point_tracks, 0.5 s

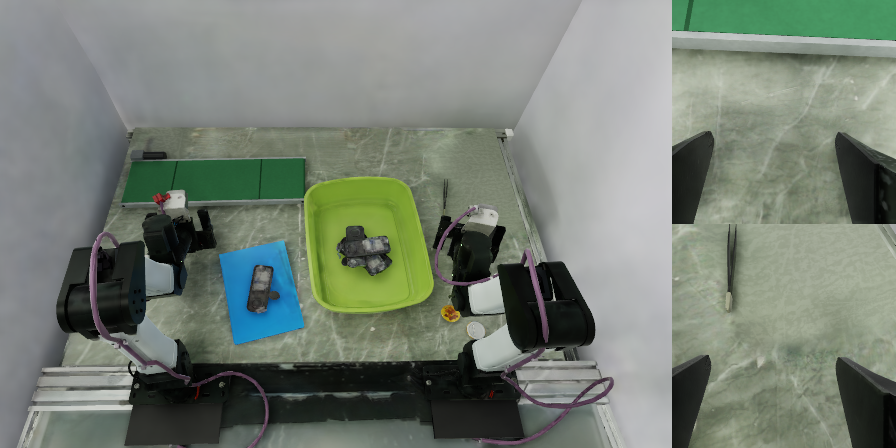R 317 20 1033, 25 -65 72, 97 20 -16, 88. L -361 10 1052, -5 -56 83, 100 -7 2, 88. Camera 942, 2 -53 -85
0: (463.2, 267.6, 0.947)
1: (442.8, 227.9, 1.042)
2: (487.4, 236.7, 1.025)
10: (179.6, 258.0, 0.953)
11: (213.4, 226.4, 1.053)
12: (170.2, 229.4, 1.052)

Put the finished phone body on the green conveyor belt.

10: (179.7, 257.1, 0.901)
11: (210.0, 230.9, 1.013)
12: (172.7, 234.4, 1.007)
